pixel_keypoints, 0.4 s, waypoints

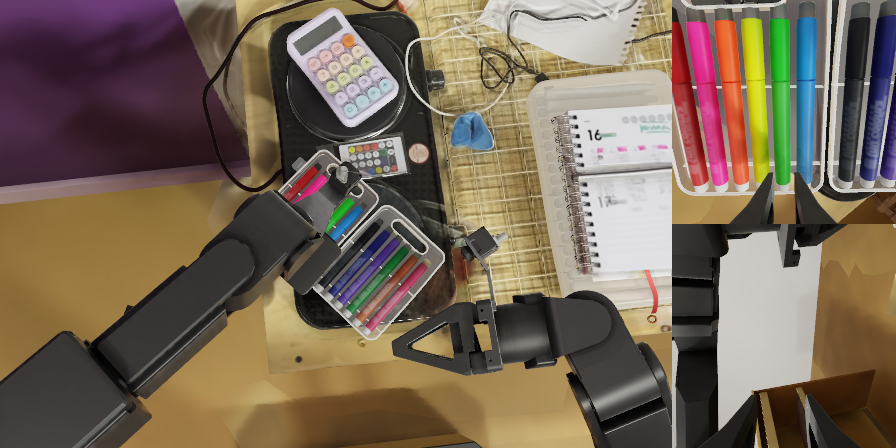R 71 123 676, -96 17 22, 25 17 95, 29. L -43 30 811, 9 13 99, 73 66 -16, 12. Camera 899, 0 -21 -98

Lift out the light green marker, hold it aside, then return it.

R692659500567683497574683503 L453515505479546504458515504
